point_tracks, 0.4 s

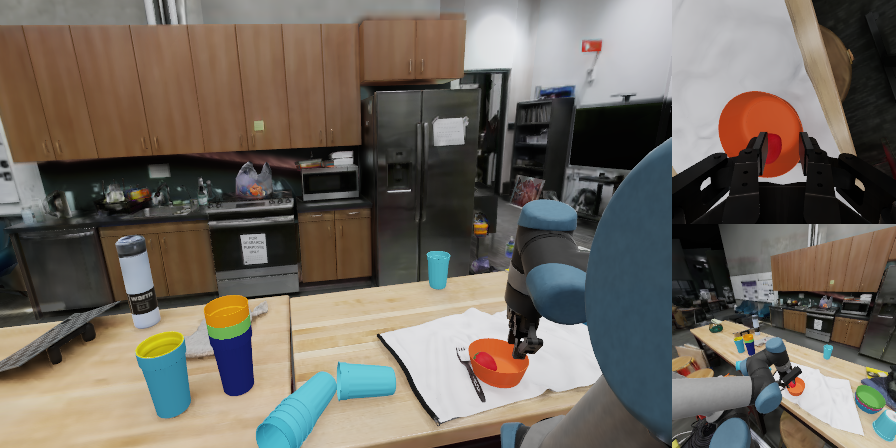R 355 235 673, 10 86 50, -16 51 -84, 29. Camera 540, -6 -96 -27
0: (528.1, 297.9, 0.612)
1: (513.7, 334.2, 0.693)
2: (520.7, 354.3, 0.652)

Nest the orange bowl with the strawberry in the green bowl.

0: (519.6, 310.5, 0.602)
1: (505.7, 345.7, 0.683)
2: (512.6, 367.0, 0.642)
